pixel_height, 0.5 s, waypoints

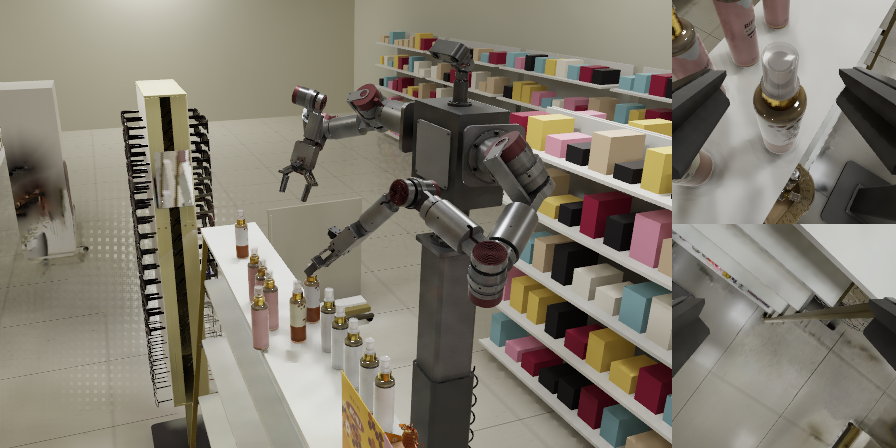R -155 714 2224, -30 95 -12, -83 -20 52, 82. L -48 688 1556, -56 71 42, 59 -1 80, 59. Camera 848, 0 34 94, 100 0 0

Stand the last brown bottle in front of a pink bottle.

R292198134 L336272208494473488501
